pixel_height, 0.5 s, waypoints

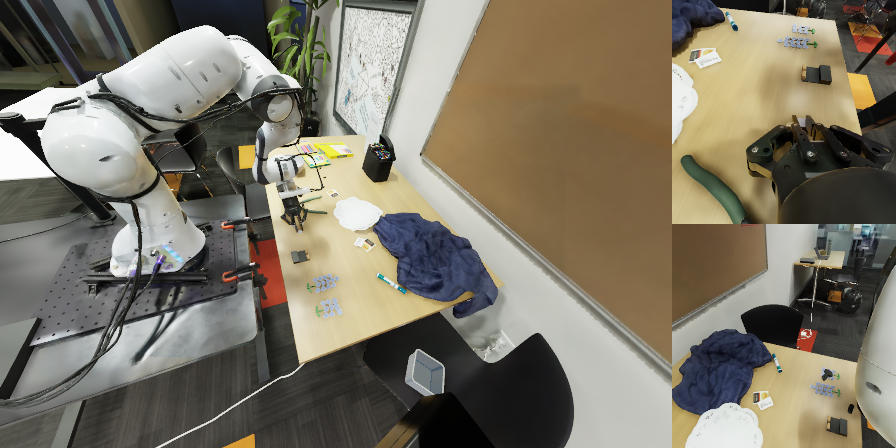R -99 738 644, 36 67 -65, -87 -1 -48, 21. Camera 754, 7 73 68, 99 -10 0

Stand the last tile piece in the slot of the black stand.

R300224058527504519479
